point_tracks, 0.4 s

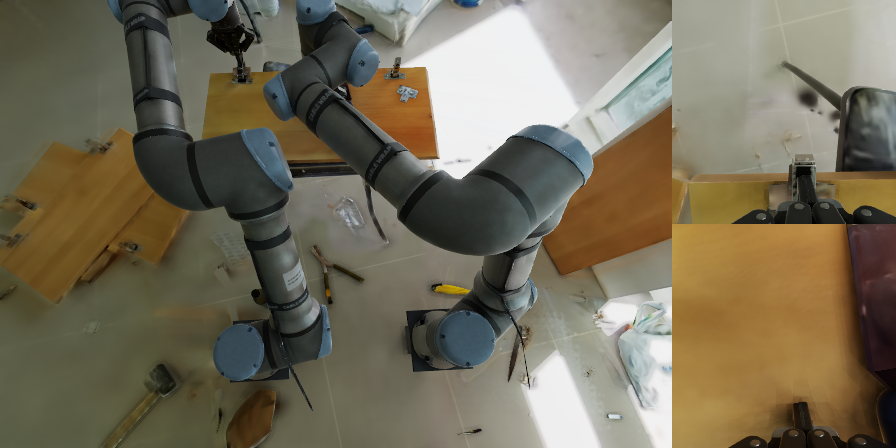R -35 -309 917, 2 33 94, 100 -3 -1, 0. L -276 -472 945, 2 33 94, 100 -3 -1, 0. Camera 1250, -2 -33 -94
0: (320.9, 79.6, 0.804)
1: (319.8, 112.0, 0.917)
2: (327.1, 111.8, 0.917)
10: (224.9, 19.2, 0.832)
11: (242.5, 57.7, 0.945)
12: (235.4, 57.9, 0.945)

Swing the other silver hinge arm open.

0: (324.4, 67.6, 0.772)
1: (322.9, 102.7, 0.885)
2: (330.6, 102.5, 0.885)
10: (219.2, 13.4, 0.808)
11: (238.0, 53.6, 0.921)
12: (230.7, 53.9, 0.921)
